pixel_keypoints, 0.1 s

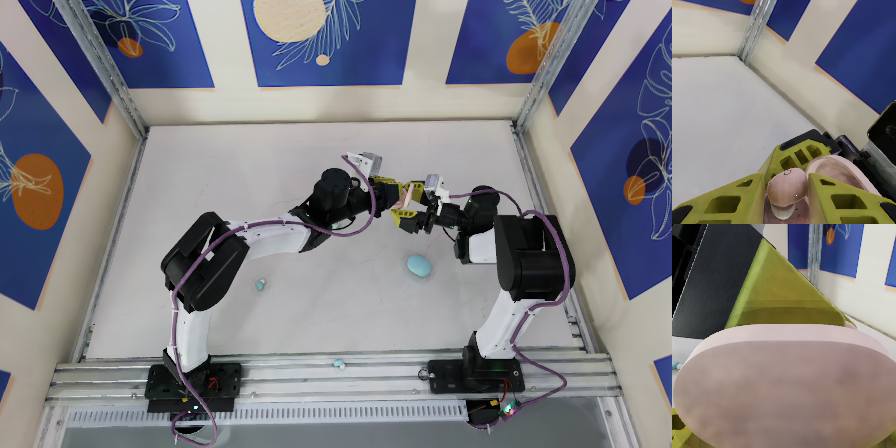R 143 -51 958, -95 -27 18, 33 -81 49, 58. L 134 -88 937, 85 -36 39, 51 35 -78, 19. Camera 961, -1 -52 -86

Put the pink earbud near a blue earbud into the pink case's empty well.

R612488500558477510563458489 L518470503566445503558439497
